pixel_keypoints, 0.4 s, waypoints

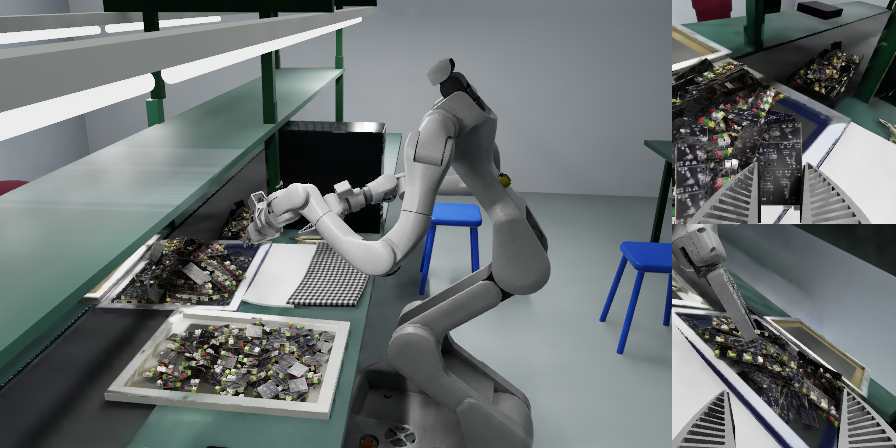R -133 -12 2049, -92 34 -19, -38 -74 55, 100. L -262 54 1933, -36 30 88, 84 -30 45, 39. Base. Camera 841, 0 -94 -34

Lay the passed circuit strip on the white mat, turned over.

R507481496479515497469470479 L432512485443514486430525498 B500500500
